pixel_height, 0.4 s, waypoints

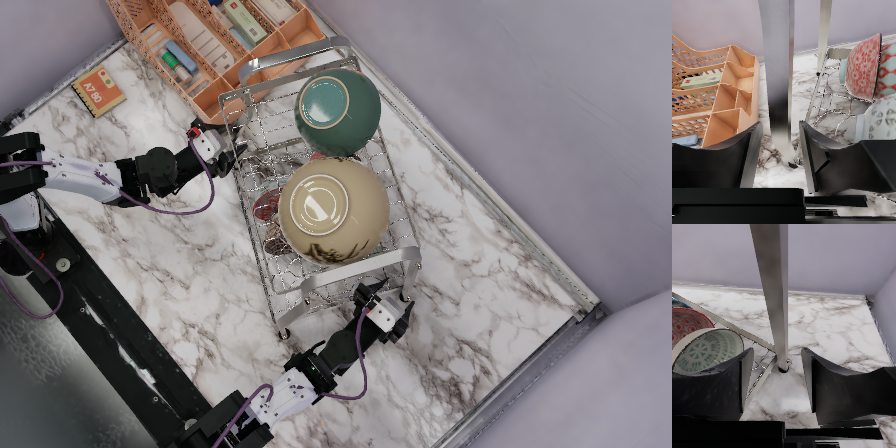R 110 1443 236, 68 13 72, 73 -2 -68, 59. L -208 1452 555, 78 12 62, 61 14 -78, 49. Camera 1592, 0 97 25, 100 0 0

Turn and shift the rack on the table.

R414277140502500502501 L235137140500500500501
